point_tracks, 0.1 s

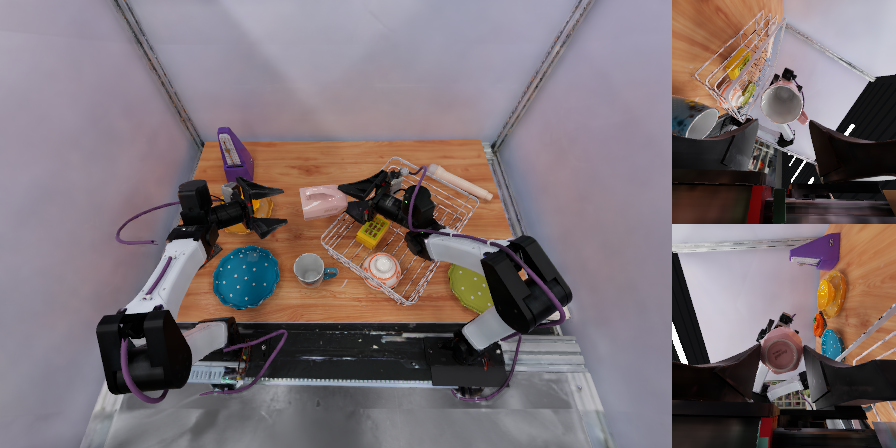R 21 -72 764, -82 -47 32, 1 54 84, 69. L -141 -44 735, 83 -32 45, -2 -84 -55, 81. Camera 855, -2 -51 -86
0: (385.1, 217.9, 0.726)
1: (344.6, 184.9, 0.727)
2: (344.2, 206.3, 0.802)
10: (231.1, 221.6, 0.681)
11: (276.5, 187.9, 0.708)
12: (281.7, 223.3, 0.763)

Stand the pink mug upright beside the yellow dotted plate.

0: (383.6, 214.7, 0.711)
1: (344.2, 182.3, 0.715)
2: (341.6, 193.7, 0.756)
10: (231.1, 221.7, 0.681)
11: (276.5, 188.0, 0.708)
12: (281.8, 223.4, 0.762)
